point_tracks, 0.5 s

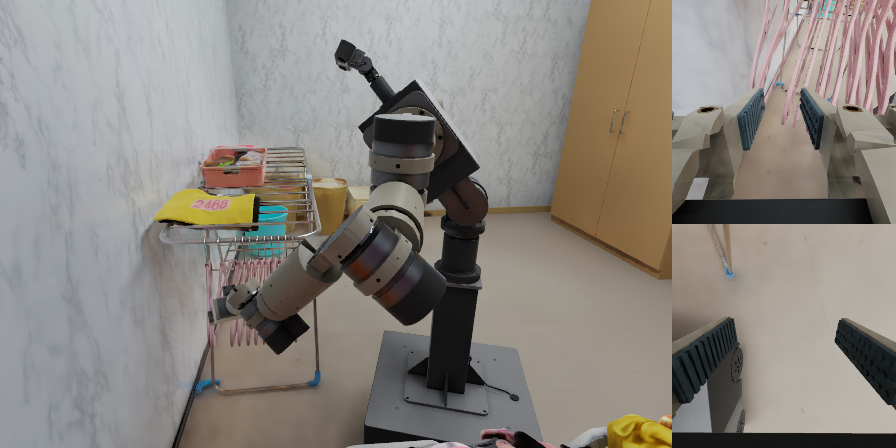R 125 203 1782, -22 89 40, 22 -36 91, 76. L -246 212 930, -31 32 89, 92 -14 37, 31. Base. Head 14 65. Camera 534, 0 -94 -34
0: (371.4, 246.4, 1.734)
1: (362.7, 275.1, 1.738)
2: (366.0, 265.2, 1.825)
10: (233.9, 309.1, 0.823)
11: (240.3, 313.7, 0.940)
12: (218.0, 318.7, 0.921)
base: (0.000, 0.000, 0.000)
head: (0.243, 1.135)

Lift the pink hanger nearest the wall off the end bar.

0: (371.4, 246.4, 1.734)
1: (362.7, 275.1, 1.738)
2: (366.0, 265.1, 1.825)
10: (206.2, 276.0, 0.856)
11: (219.4, 284.1, 0.973)
12: (197.8, 287.2, 0.959)
base: (0.000, 0.000, -0.005)
head: (0.243, 1.134)
